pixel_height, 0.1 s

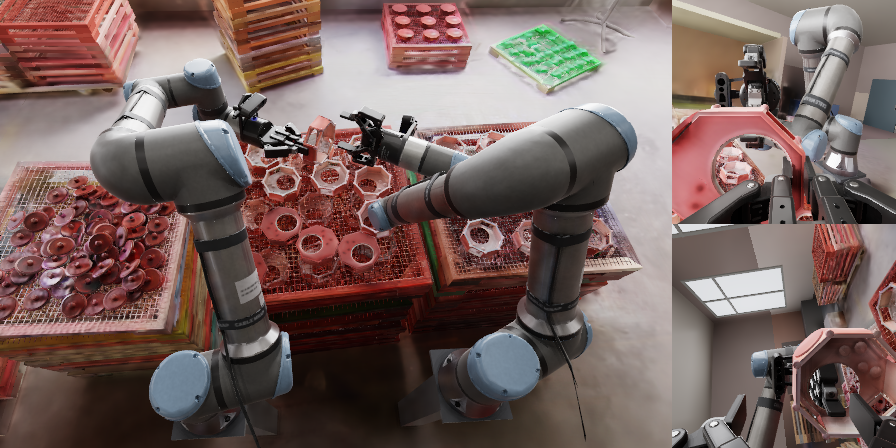R 12 639 675, -90 0 43, -6 99 -12, 87. L -74 682 649, 90 -1 -43, -42 -13 -90, 14. Camera 954, 0 85 53, 100 0 0

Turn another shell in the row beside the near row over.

R337129314500500500460 L306149272500500501486
